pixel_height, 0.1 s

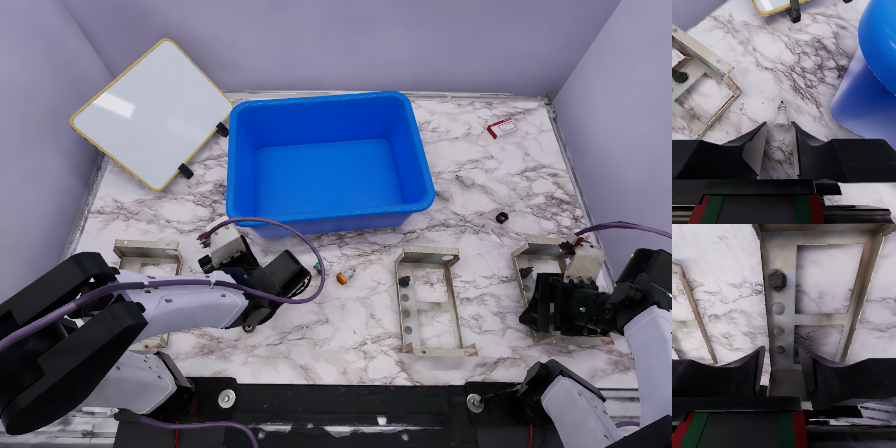R 390 685 167, -14 89 43, 99 16 1, 56. L -215 696 277, -57 39 73, 80 5 60, 39. Camera 715, 1 89 47, 100 -1 0

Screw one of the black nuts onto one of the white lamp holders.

R541316032500499501500 L226260034502499499501
